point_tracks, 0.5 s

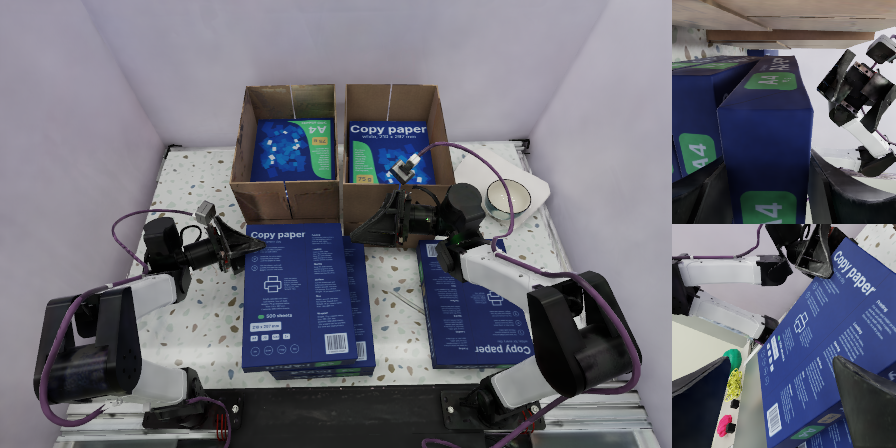R 38 17 697, -100 -8 1, 2 -4 100, 86. L -168 55 801, 87 -32 38, 16 -55 -82, 49. Camera 851, -2 -54 -84
0: (418.6, 238.1, 0.695)
1: (356.8, 234.6, 0.644)
2: (354.8, 231.2, 0.750)
10: (204.6, 268.8, 0.756)
11: (259.4, 240.9, 0.773)
12: (259.8, 256.4, 0.830)

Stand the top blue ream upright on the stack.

0: (418.1, 238.2, 0.697)
1: (356.4, 234.6, 0.646)
2: (354.5, 231.6, 0.753)
10: (193.2, 263.4, 0.705)
11: (251.4, 236.8, 0.726)
12: (252.2, 240.5, 0.751)
